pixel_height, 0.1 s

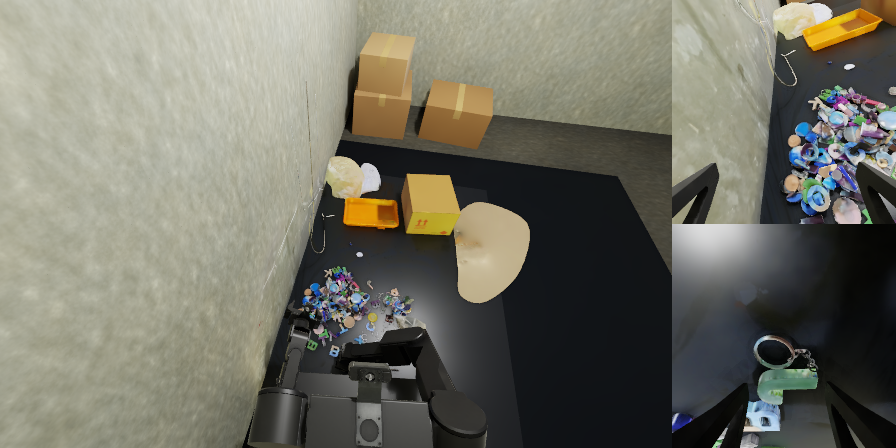R 37 1450 341, -16 99 6, -33 0 -94, 57. L -126 1192 495, 5 40 92, 94 29 -18, 99. Camera 1472, 0 79 62, 100 0 0

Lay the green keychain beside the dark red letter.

R343361017499500500501
